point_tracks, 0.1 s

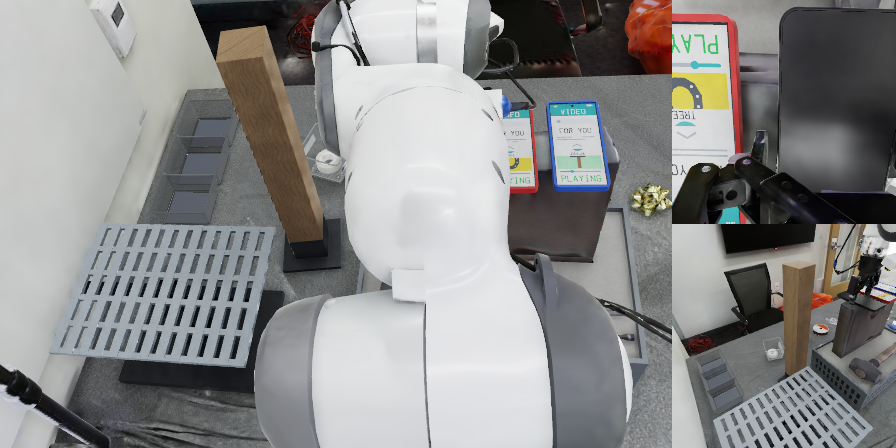R 151 -110 924, 16 56 81, -98 -1 20, 88. Camera 1066, -16 -56 -81
0: (437.8, 87.4, 0.827)
1: (478.3, 147.7, 0.914)
2: (403.0, 148.7, 0.935)

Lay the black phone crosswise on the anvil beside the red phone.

0: (443.8, 53.6, 0.777)
1: (485.6, 121.1, 0.863)
2: (405.9, 122.9, 0.884)
